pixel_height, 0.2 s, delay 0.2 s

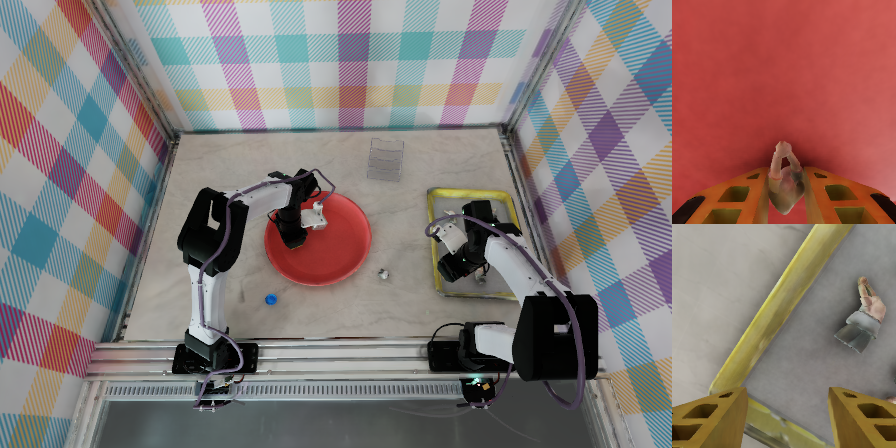R 285 881 382, -8 98 17, 84 -2 55, 42. L -146 929 491, -7 100 -3, 43 0 -90, 17. Camera 946, -2 86 50, 100 2 0

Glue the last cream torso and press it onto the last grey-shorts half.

R400266063491474494501 L294233060498505483483
